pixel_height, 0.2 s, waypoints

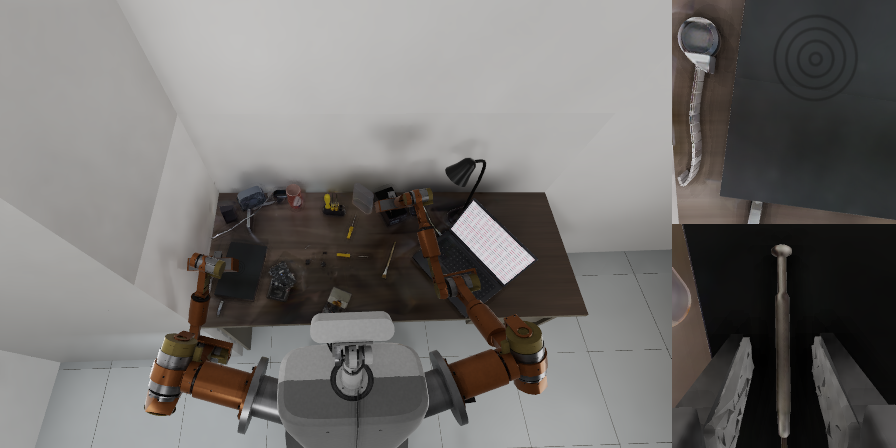R 219 1367 818, -8 90 44, 98 0 19, 20. L -445 1310 514, -2 96 29, 100 1 1, 84. Camera 1446, -1 88 47, 100 1 0

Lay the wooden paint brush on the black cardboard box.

R392205118500500500501 L223267138
